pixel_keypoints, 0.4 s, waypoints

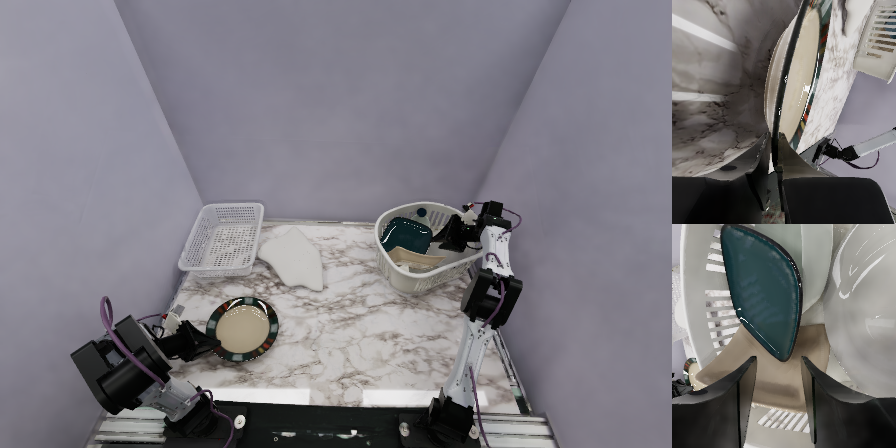R 374 63 994, -49 2 87, 76 51 41, 45. L -366 356 823, 57 0 82, 51 -79 -35, 9. Camera 902, 2 -71 -71

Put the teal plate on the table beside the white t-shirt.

R630535510594529509604541503 L339706500384675491382681489
